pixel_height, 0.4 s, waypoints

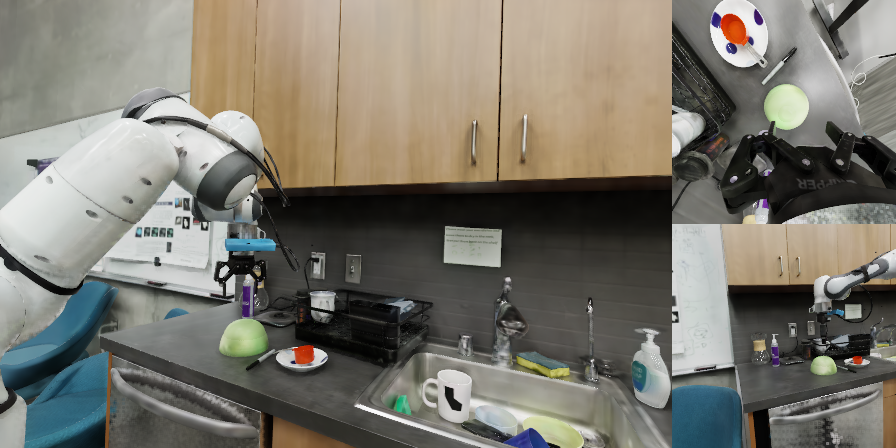R -281 214 977, 0 100 -1, -90 0 -44, 85. Camera 505, 0 -1 100, 100 -3 0

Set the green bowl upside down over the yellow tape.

done
